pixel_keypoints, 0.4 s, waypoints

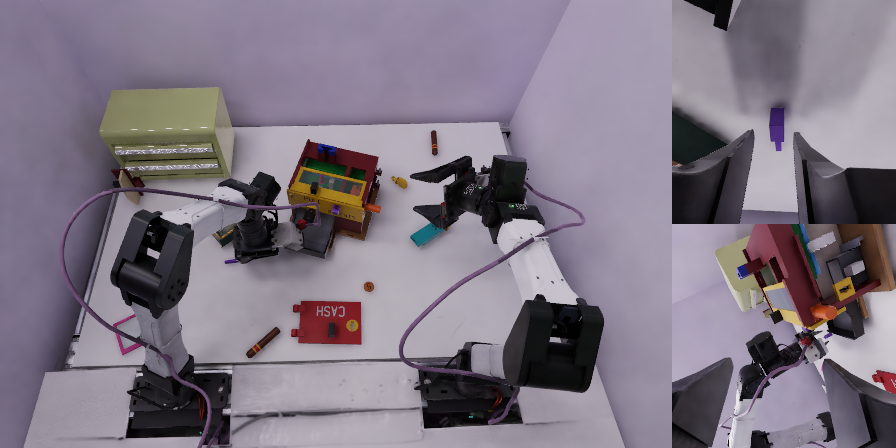R 180 -70 898, -60 -31 74, 19 85 50, 75. L -222 74 1031, -1 50 86, 14 86 -50, 33. Camera 958, 1 -51 -86

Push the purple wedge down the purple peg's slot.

R629475500581422500585480500 L401514507411566504411534508
